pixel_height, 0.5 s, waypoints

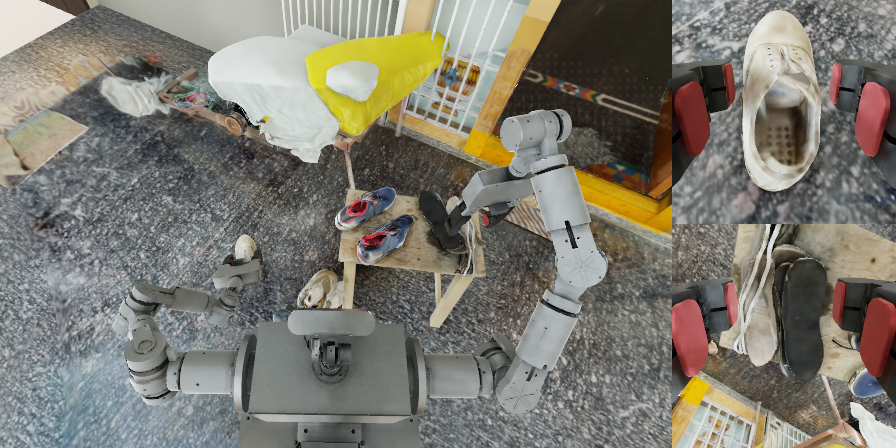R 427 931 580, -2 99 11, -98 0 -22, 106. L -397 1511 755, -11 70 71, 99 0 15, 106. Camera 1586, 2 85 53, 100 -2 0

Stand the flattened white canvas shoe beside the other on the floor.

R470225653501500500499 L241247162500500500500
